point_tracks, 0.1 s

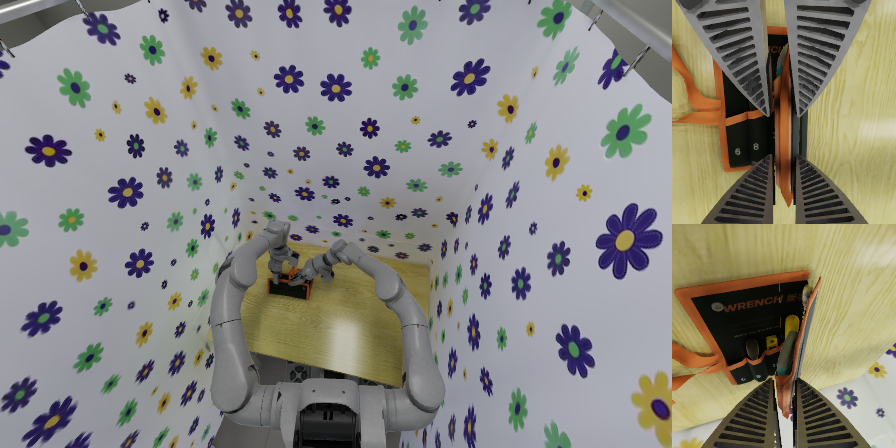R -213 278 1327, -73 49 48, -15 57 -81, 22. L -285 270 1334, -17 75 64, -15 62 -77, 22. Camera 1293, -1 -62 -79
0: (309.0, 271.3, 1.270)
1: (293.2, 278.3, 1.344)
2: (290.8, 284.6, 1.310)
10: (278.1, 263.2, 1.258)
11: (275.9, 282.9, 1.318)
12: (278.7, 276.2, 1.351)

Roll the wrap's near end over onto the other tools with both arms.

0: (309.5, 271.5, 1.278)
1: (293.9, 278.6, 1.352)
2: (291.6, 284.7, 1.320)
10: (279.1, 263.1, 1.267)
11: (277.1, 282.5, 1.328)
12: (279.7, 276.2, 1.359)
